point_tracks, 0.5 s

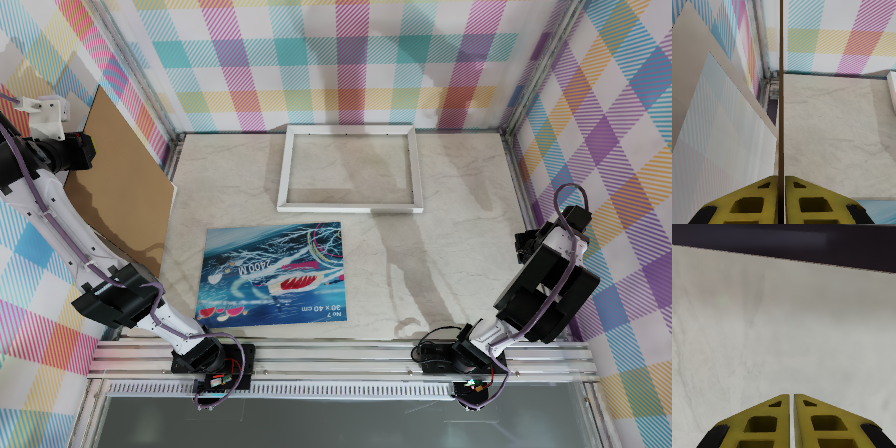R 491 77 980, 7 15 99, 11 98 -15, 0. L -510 -162 745, -4 -41 91, 100 -7 1, 3. Camera 960, -3 -50 -86
0: (542.1, 249.4, 0.861)
1: (519.8, 249.2, 0.981)
2: (521.2, 256.7, 0.978)
10: (43.6, 158.5, 0.635)
11: (89.8, 143.6, 0.745)
12: (78.6, 144.4, 0.745)

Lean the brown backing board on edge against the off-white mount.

10: (47.7, 158.6, 0.649)
11: (96.5, 144.4, 0.759)
12: (87.2, 144.8, 0.760)
